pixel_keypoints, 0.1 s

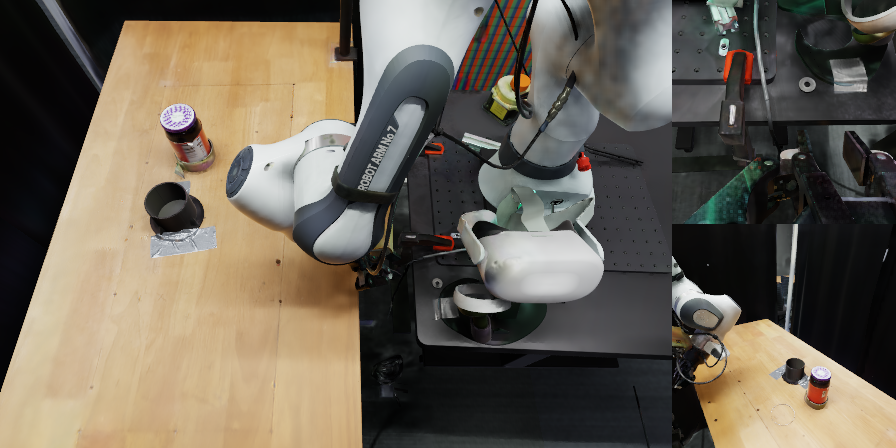R 99 73 750, 65 40 65, -5 88 -48, 31. Camera 761, 1 -46 -89

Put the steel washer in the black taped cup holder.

R537531524575549522576588525
